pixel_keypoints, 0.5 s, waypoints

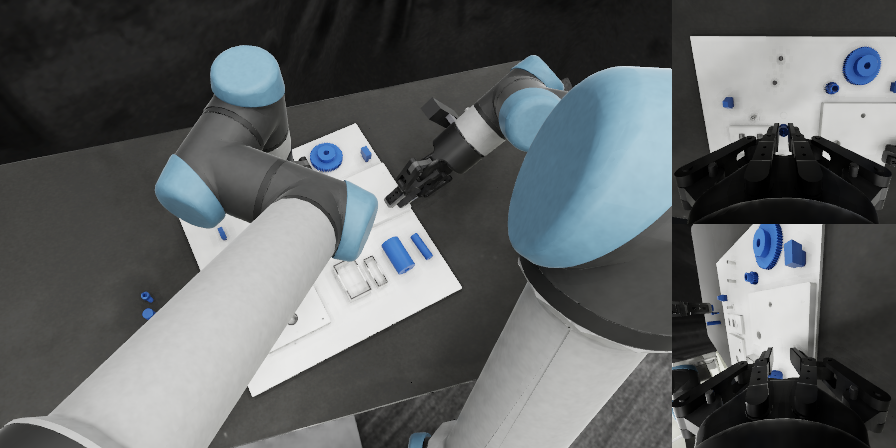R 111 -45 830, -67 59 46, 59 4 81, 26. L -98 -35 767, -1 43 90, 89 -41 20, 12. Camera 774, 0 -43 -90

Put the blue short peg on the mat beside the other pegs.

R616394500556460498570463503 L311482514343527510331535514
